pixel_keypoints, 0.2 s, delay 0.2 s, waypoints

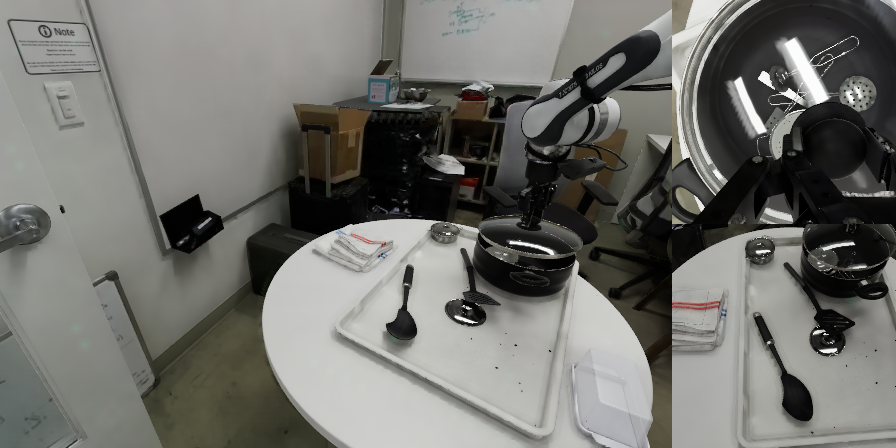R 516 -9 894, 3 91 40, -86 23 -46, 46. Camera 598, -1 -88 -47

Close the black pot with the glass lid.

R702439508696502499689505519
